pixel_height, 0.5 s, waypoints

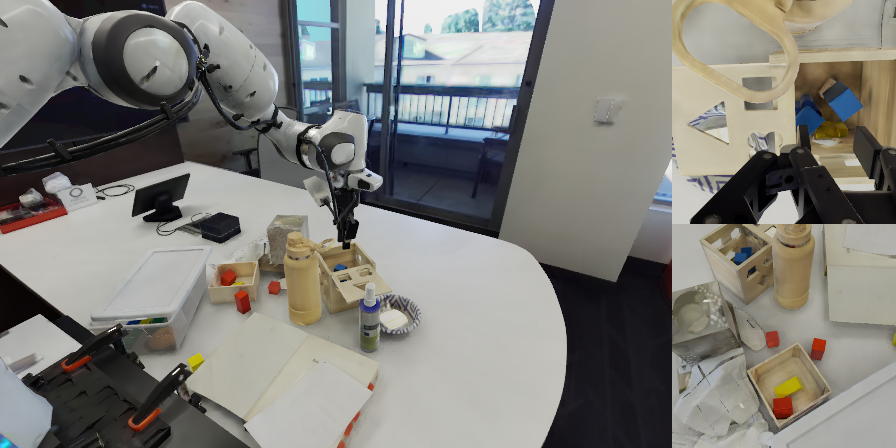R 10 455 790, -6 100 -2, -30 0 95, 39. Camera 658, -1 45 89, 100 2 0

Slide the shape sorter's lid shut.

R347246189500495499500
